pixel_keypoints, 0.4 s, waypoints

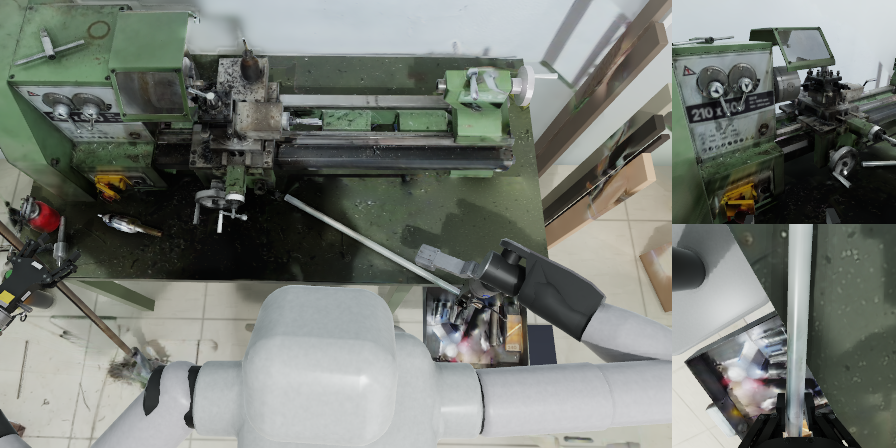R 293 163 1120, -1 30 95, 51 -82 26, 16. L -532 47 922, 47 -72 51, 87 46 -16, 70. Camera 1133, -1 -32 -95

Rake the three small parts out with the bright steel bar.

R648603496630622497635611494
